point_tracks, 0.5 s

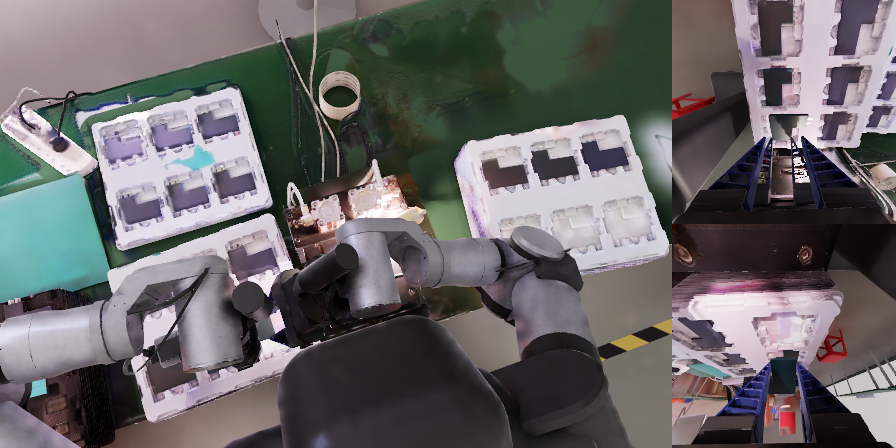R -110 172 925, -48 39 78, 34 91 -25, 38. L -147 170 880, -5 27 96, -35 -90 24, 53. Camera 1085, 0 -26 -97
0: (301.7, 306.0, 0.831)
1: (265.9, 309.6, 0.932)
2: (276.5, 342.0, 0.918)
10: (235.4, 322.0, 0.765)
11: (237.8, 308.2, 0.889)
12: (252.0, 351.2, 0.871)

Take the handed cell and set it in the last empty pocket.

0: (294.5, 305.3, 0.832)
1: (261.6, 313.4, 0.931)
2: (269.6, 336.9, 0.921)
10: (235.2, 322.0, 0.765)
11: (237.6, 307.9, 0.889)
12: (252.0, 351.5, 0.871)
